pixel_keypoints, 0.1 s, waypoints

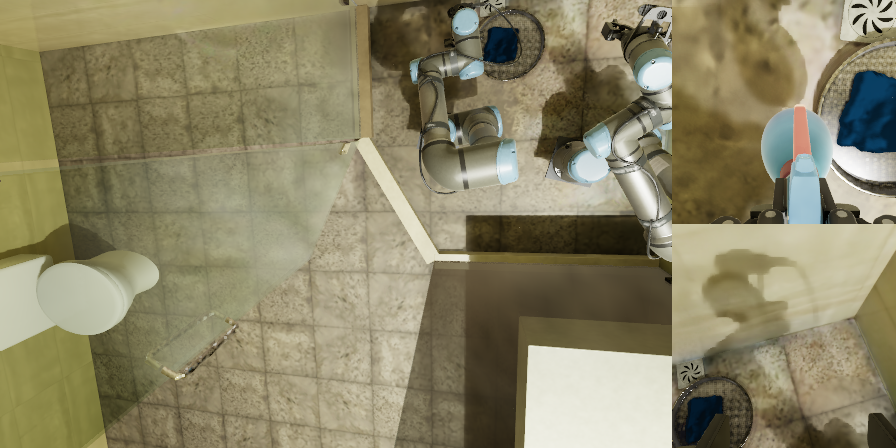R 775 -520 1135, 32 -65 69, 95 25 -20, 88. L 463 -655 1577, 27 -19 94, 95 -11 -29, 20. Camera 2000, -27 20 -94

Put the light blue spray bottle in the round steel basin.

L653214483653225487647225482
